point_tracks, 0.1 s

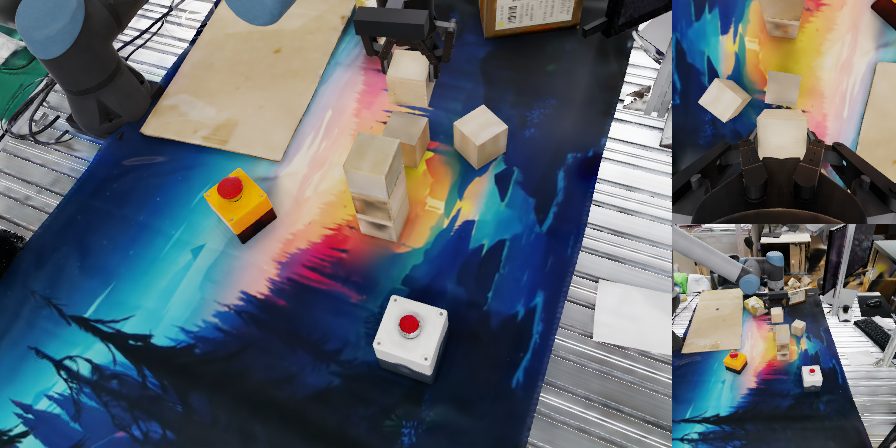R 113 -232 889, 17 51 84, -94 -17 29, 57. Camera 770, -18 -51 -84
0: (405.0, 3.5, 0.788)
1: (436.3, 71.8, 0.878)
2: (386.1, 67.3, 0.900)

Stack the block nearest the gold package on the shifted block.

0: (392.0, 37.6, 0.758)
1: (412.2, 104.3, 0.852)
2: (388.4, 98.9, 0.866)
